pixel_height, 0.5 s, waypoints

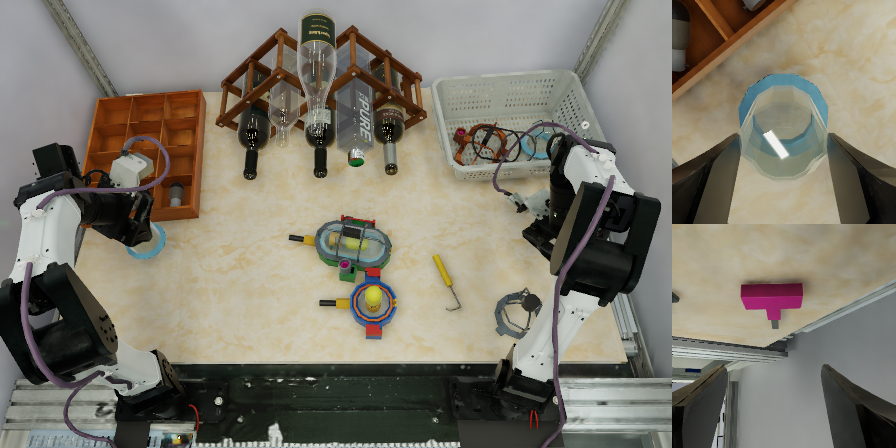R 434 889 393, 22 92 -32, 85 -2 53, 68. L -428 836 467, 25 85 46, 86 2 -50, 63. Camera 957, -3 87 48, 100 4 0

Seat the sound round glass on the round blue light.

R578265068500500500500 L210234178496499499459
